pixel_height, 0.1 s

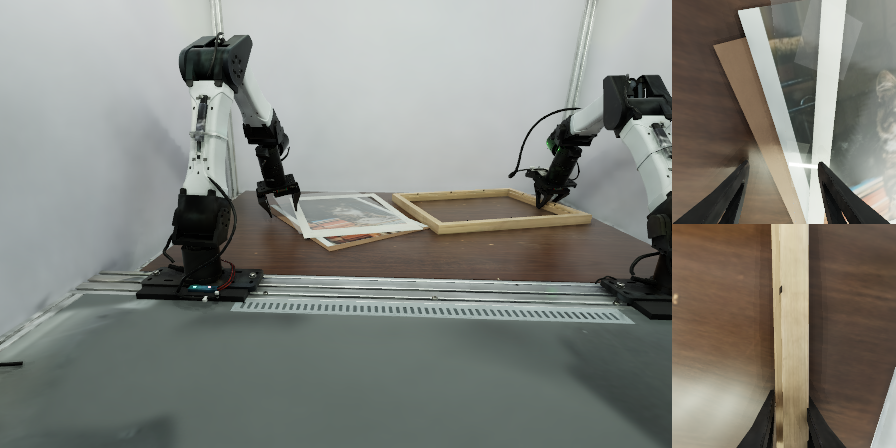R 646 288 1073, -4 94 35, 98 -3 18, 26. L -150 278 974, 14 95 28, 96 -20 20, 69. Camera 303, 0 31 95, 100 0 0

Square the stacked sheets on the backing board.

R534206014498497501486 L283214014497500501501
